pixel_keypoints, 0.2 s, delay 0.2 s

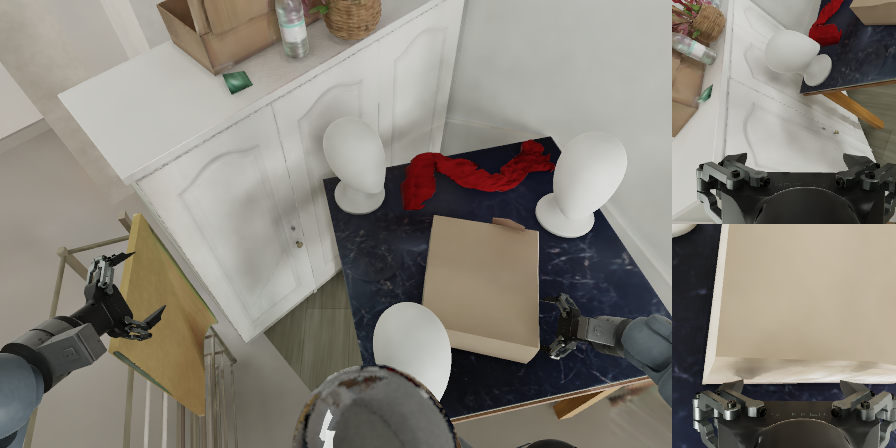R 491 240 1078, -29 8 95, 24 -96 15, 103. L -318 94 754, 23 -33 92, 39 89 23, 103. Camera 1117, -8 -57 -82

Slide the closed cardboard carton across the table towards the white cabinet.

R735659499691683499700610499 L266636500333627500298535500
